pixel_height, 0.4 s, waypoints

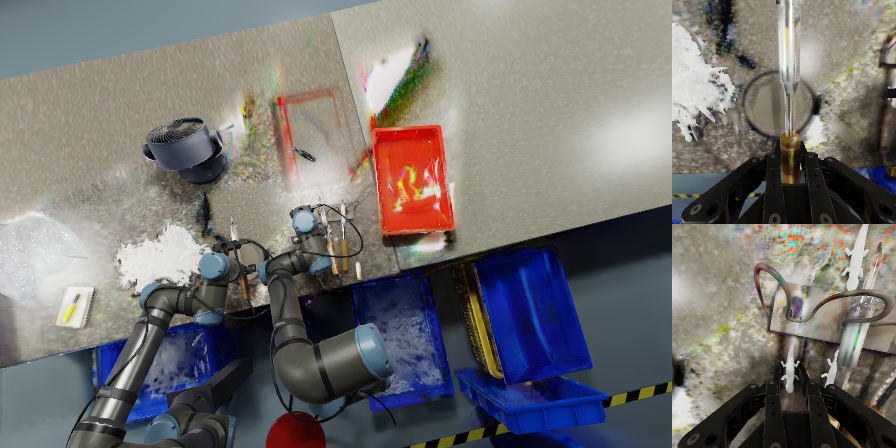R -94 1319 186, 0 100 -1, 95 0 30, 32. L -331 1227 51, 0 100 0, 98 0 20, 29. Camera 1340, 0 98 18, 100 0 0

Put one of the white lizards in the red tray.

R311239015500500500468 L243273113500500500471
